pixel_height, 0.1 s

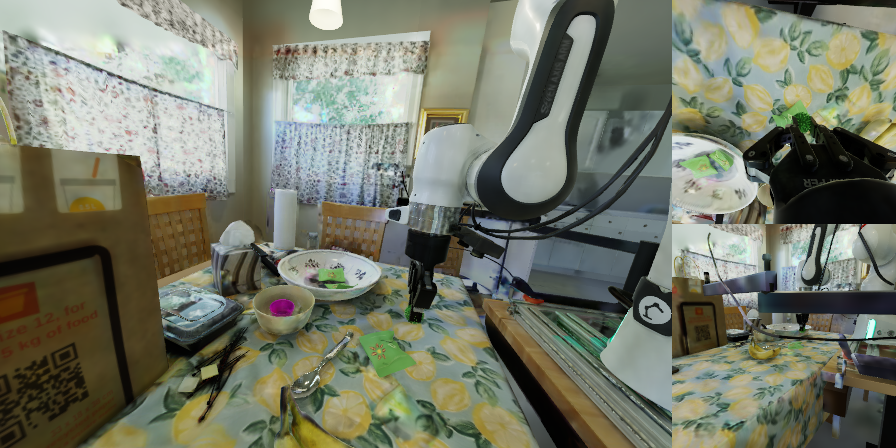R 176 256 422, -2 100 1, -17 0 -99, 25. Camera 370, 2 21 98, 100 -8 0

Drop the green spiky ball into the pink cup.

R391306114499516499475
